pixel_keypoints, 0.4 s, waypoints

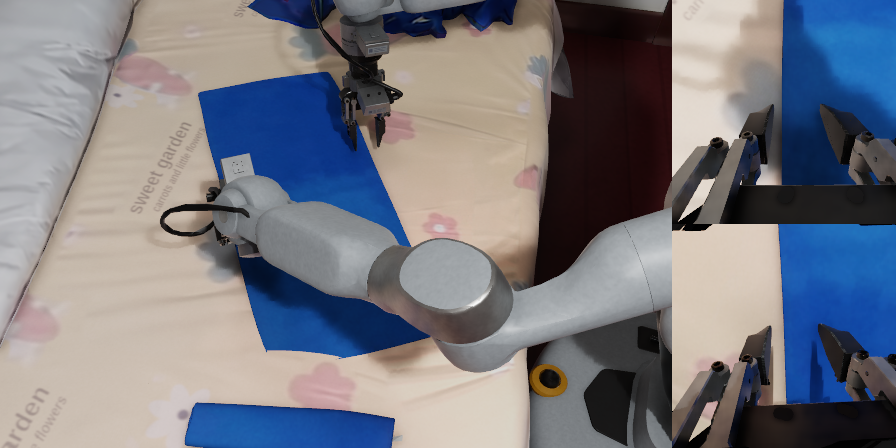R 59 -153 1397, 6 82 57, -97 19 -17, 44. L -161 16 1253, -17 11 98, 96 -21 19, 43. Camera 1005, 0 -65 -76

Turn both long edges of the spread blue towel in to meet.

R526294502544376502515385502 L407503503421509502387519503
